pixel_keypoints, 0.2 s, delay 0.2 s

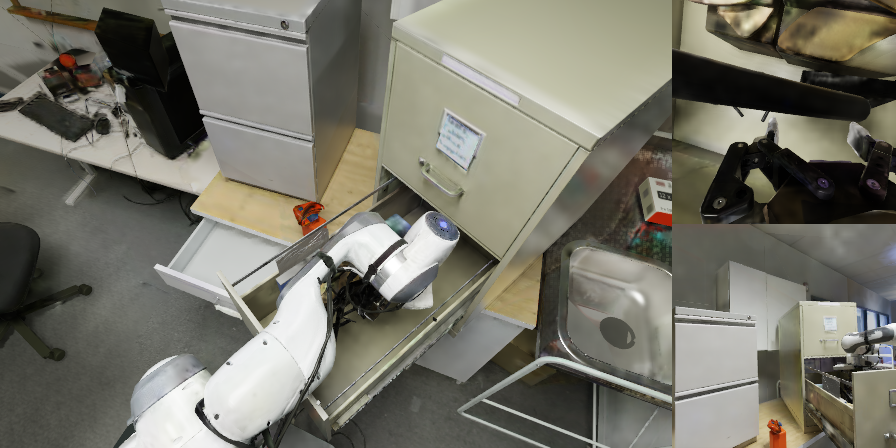R 106 202 942, -23 58 78, 61 -54 58, 76. Camera 1105, -1 -58 -81

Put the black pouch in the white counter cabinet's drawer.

R555590521526639522549599523
